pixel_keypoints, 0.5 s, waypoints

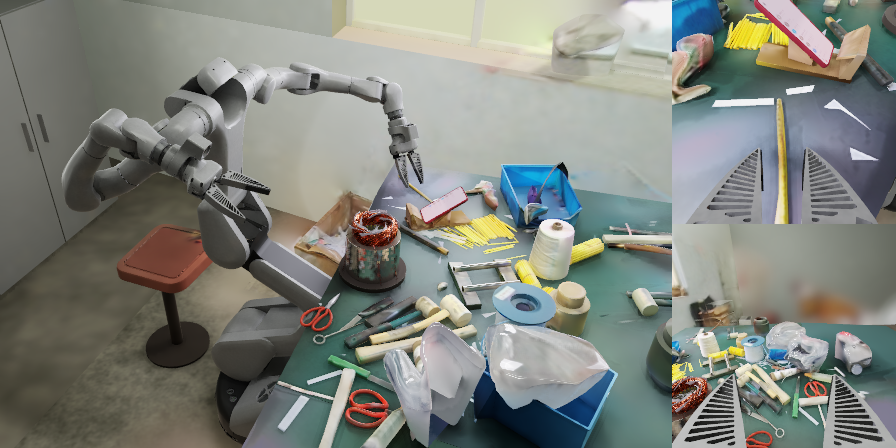R -195 -47 1509, 87 48 -7, -36 54 -76, 119. L 288 -156 2344, 27 96 5, -88 27 -38, 53. Camera 1226, 0 -83 -56

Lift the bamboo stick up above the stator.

L569395503571445504584439502
